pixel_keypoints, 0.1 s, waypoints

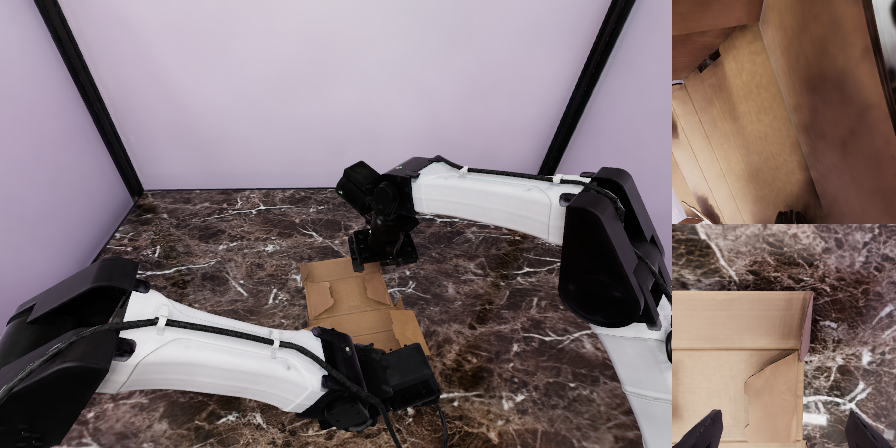R 85 80 693, -1 53 85, 99 -13 9, 74. L 44 246 581, 13 22 97, -17 97 -19, 0. Camera 580, -1 -76 -65

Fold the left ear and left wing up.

R546522512517575506563563506 L520745511524730509526711509
